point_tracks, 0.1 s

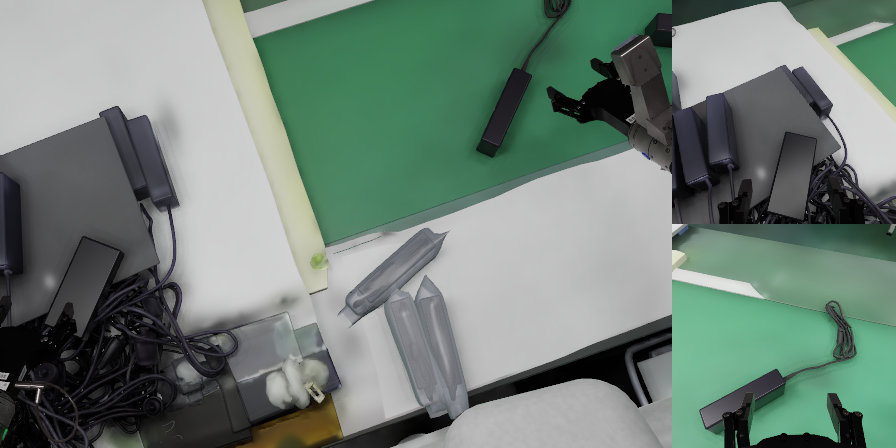R 345 -206 1201, -44 -55 71, 84 -54 10, 70. L -367 105 1024, 9 -64 76, 99 11 -3, 70. Camera 1255, 0 -22 -97
0: (634.0, 118.5, 1.115)
1: (550.8, 96.9, 1.196)
2: (601.4, 64.0, 1.205)
10: (-3.0, 387.1, 0.932)
11: (72.3, 313.9, 1.023)
12: (-0.2, 305.9, 1.025)

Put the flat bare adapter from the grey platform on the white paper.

10: (9.5, 360.1, 0.976)
11: (89.1, 304.0, 1.071)
12: (22.1, 287.3, 1.075)
